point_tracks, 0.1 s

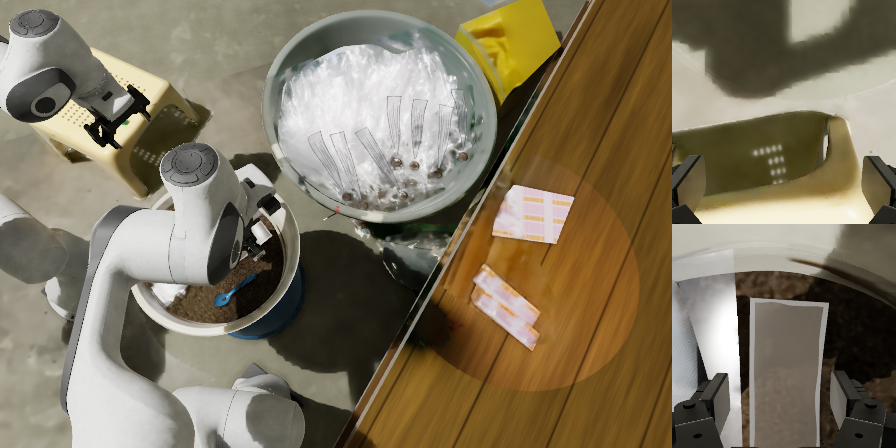R -182 32 801, -1 32 95, 67 70 -23, 55. L -481 -218 950, 0 31 95, -60 76 -25, 85. Camera 1136, 0 -32 -95
0: (230.1, 219.9, 0.687)
1: (232.9, 226.7, 0.810)
2: (256.2, 253.5, 0.792)
10: (104.8, 101.2, 0.836)
11: (115.9, 147.5, 0.937)
12: (148.3, 116.4, 0.963)

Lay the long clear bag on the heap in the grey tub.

0: (231.6, 221.8, 0.690)
1: (235.0, 228.0, 0.813)
2: (258.2, 254.8, 0.795)
